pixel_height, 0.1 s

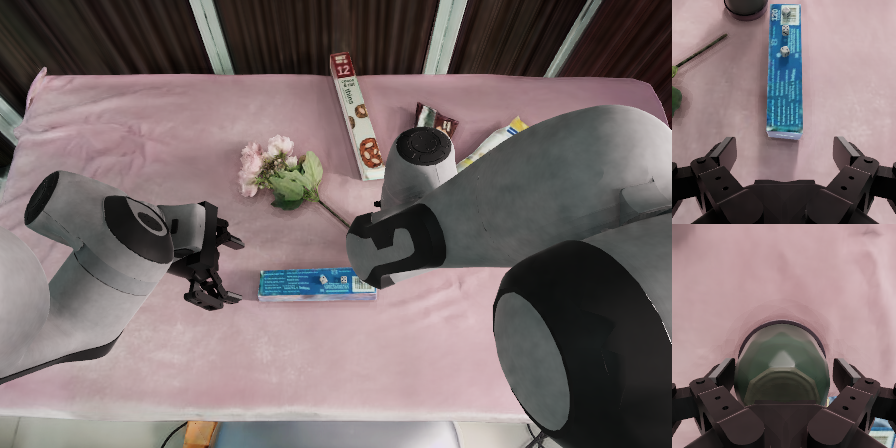R 101 840 334, 0 100 -1, 3 -1 -100, 85. L -179 760 254, 50 87 2, 3 0 -100, 85. Camera 872, -2 91 41, 100 2 0

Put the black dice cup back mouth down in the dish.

R398242038501500500500 L237271112500500500499
